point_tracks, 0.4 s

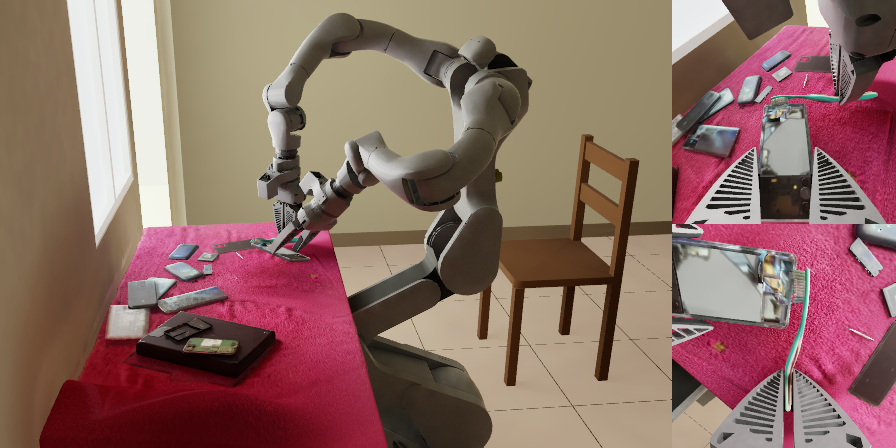R -138 38 2036, -3 91 42, -79 -28 54, 9. L -129 61 1894, -60 60 53, 67 1 74, 70. Camera 808, 0 -94 -34
0: (286.2, 197.7, 1.985)
1: (290.0, 239.2, 2.028)
2: (282.2, 236.2, 2.043)
10: (312.8, 219.5, 1.831)
11: (298.2, 247.5, 1.928)
12: (273.0, 248.0, 1.861)

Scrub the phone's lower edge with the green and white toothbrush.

0: (281.5, 197.9, 1.973)
1: (284.2, 239.1, 2.019)
2: (278.7, 236.9, 2.030)
10: (312.9, 219.5, 1.831)
11: (292.8, 247.7, 1.913)
12: (278.9, 247.9, 1.876)
